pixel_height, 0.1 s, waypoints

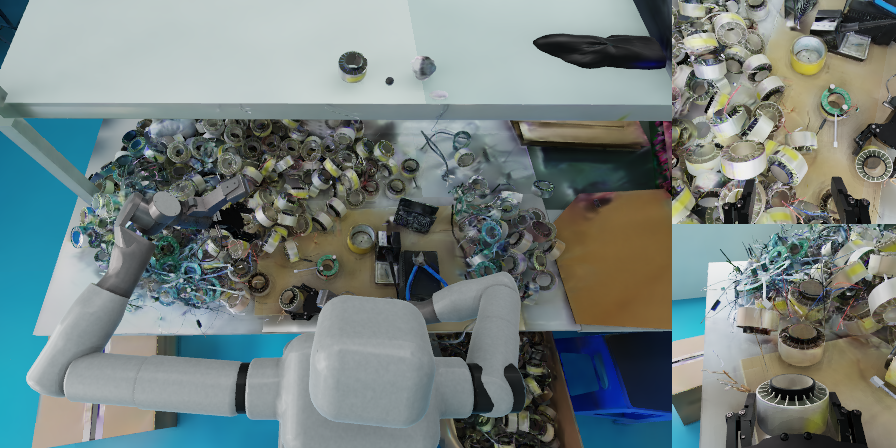R -106 1137 277, -93 26 28, 28 -1 96, 67. L -200 922 423, 61 76 23, 35 1 -94, 70. Camera 1165, 2 91 42, 100 -2 0

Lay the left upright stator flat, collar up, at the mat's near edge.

R295302020499500499494 L252224244499500500501
